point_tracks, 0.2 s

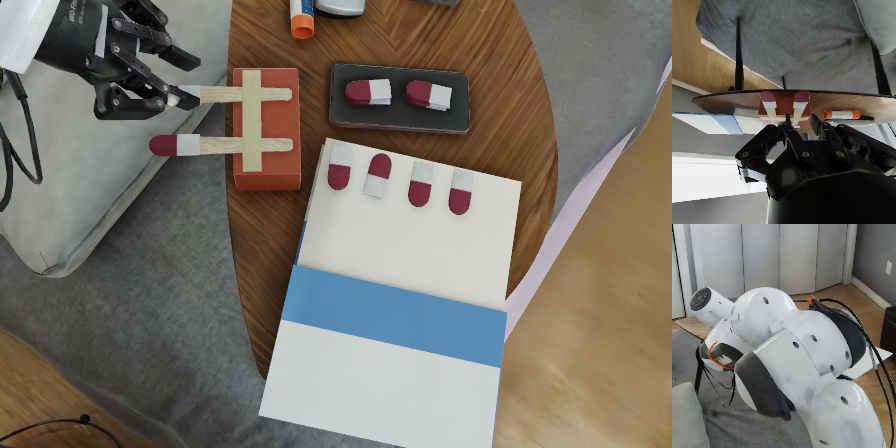R -151 -144 620, 61 20 77, -4 -96 28, 40. Camera 629, 3 -27 -96
0: (74.2, 28.5, 0.528)
1: (185.3, 108.3, 0.611)
2: (186.9, 54.8, 0.628)

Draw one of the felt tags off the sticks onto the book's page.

0: (79.3, 40.6, 0.542)
1: (187.2, 114.6, 0.628)
2: (188.0, 61.9, 0.643)
